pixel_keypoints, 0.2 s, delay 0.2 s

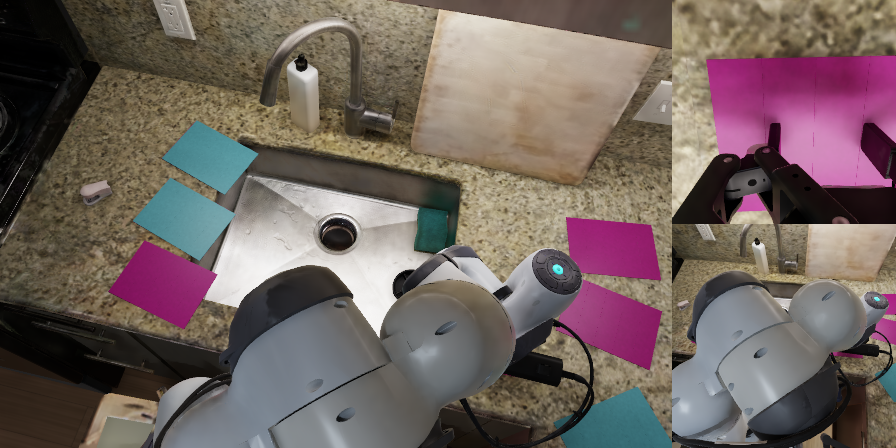R 292 219 1027, 0 46 89, -97 -20 11, 60. Camera 1023, 0 -46 -89

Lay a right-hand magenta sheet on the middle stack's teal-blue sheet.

R649624527653660525615648524
